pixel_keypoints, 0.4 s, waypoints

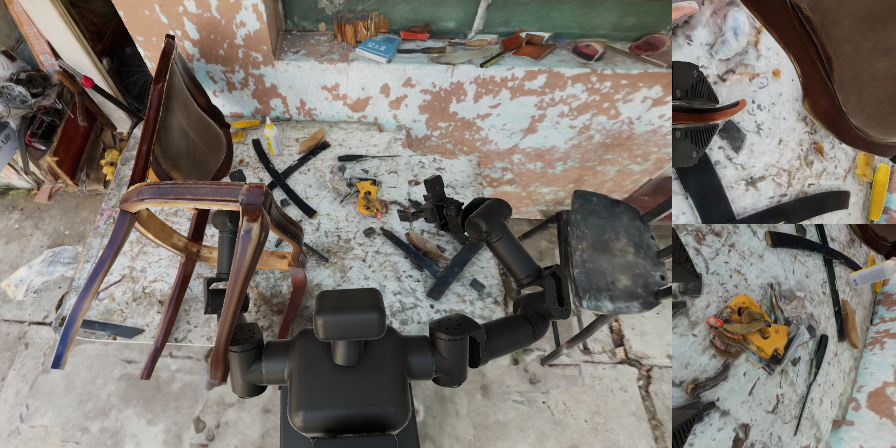R 257 -67 1311, -40 -16 90, 84 -45 30, 108. L -354 -107 1465, -35 -10 93, 85 -45 27, 18. Camera 1294, -2 -48 -88

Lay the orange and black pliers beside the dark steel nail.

R594478500557484499587459501 L411504405421497415415499422
